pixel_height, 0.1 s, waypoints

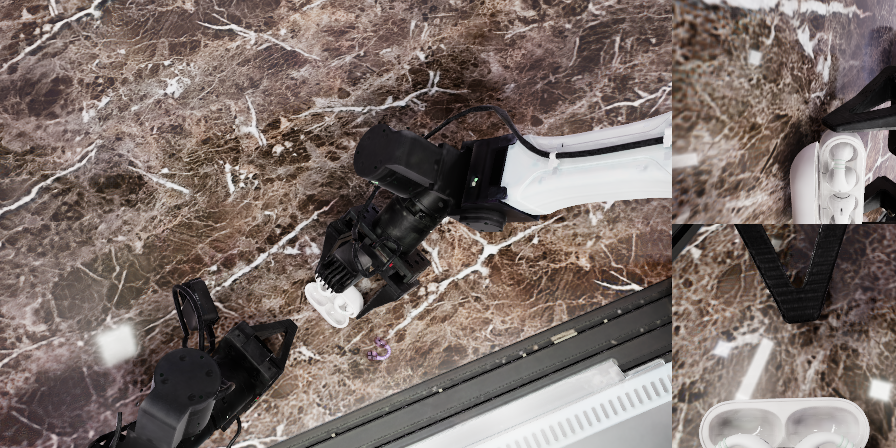R 6 730 62, -60 53 -60, -67 9 74, 68. L -60 715 13, 57 60 56, 43 -80 42, 0. Camera 753, 0 98 19, 100 0 0

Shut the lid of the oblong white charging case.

R332284044502500510495 L300313035505503498500
